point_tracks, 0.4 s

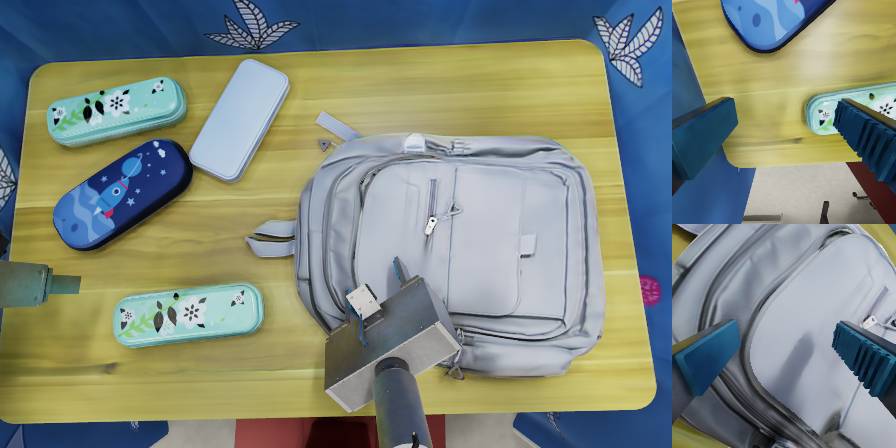R 56 83 572, -1 -41 91, 78 -57 -25, 74. L -375 74 519, 4 16 99, 100 6 -5, 74. Camera 654, -3 -18 -98
0: (386.6, 341.8, 0.462)
1: (349.3, 301.9, 0.584)
2: (404.0, 265.5, 0.560)
10: (-54.9, 280.0, 0.401)
11: (74.0, 285.0, 0.517)
12: (2.1, 280.3, 0.521)

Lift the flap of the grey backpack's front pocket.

0: (387.1, 340.6, 0.467)
1: (349.8, 300.7, 0.588)
2: (404.2, 264.6, 0.564)
